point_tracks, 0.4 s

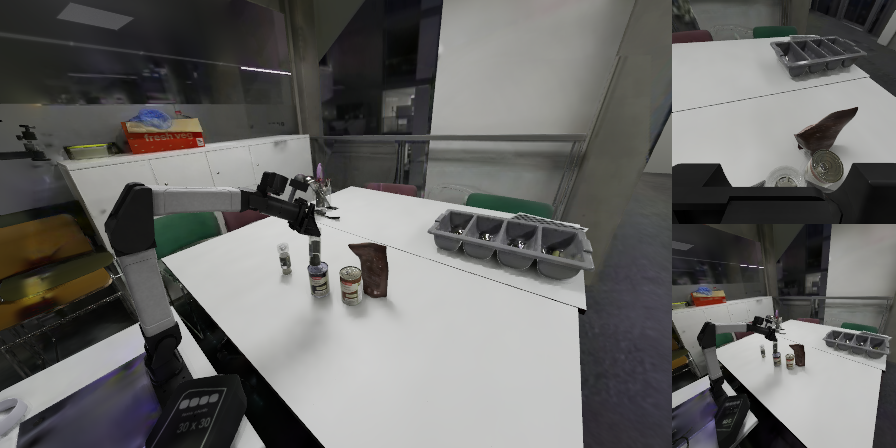R -74 28 787, 79 24 56, 49 28 -82, 44. Camera 586, -6 -91 -41
0: (280.9, 223.7, 0.720)
1: (310.1, 229.5, 0.813)
2: (318.1, 235.4, 0.761)

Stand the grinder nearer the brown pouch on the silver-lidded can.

0: (279.3, 227.8, 0.718)
1: (313.2, 231.5, 0.788)
2: (315.4, 233.7, 0.772)
